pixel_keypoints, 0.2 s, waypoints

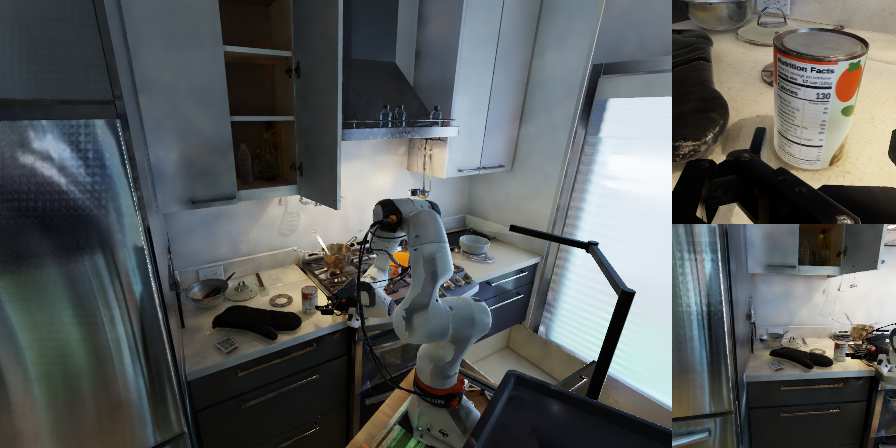R -66 355 1439, -83 8 56, 52 -28 81, 88. Camera 870, 0 -94 -33

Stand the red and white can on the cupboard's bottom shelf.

R502619512473625512486608511
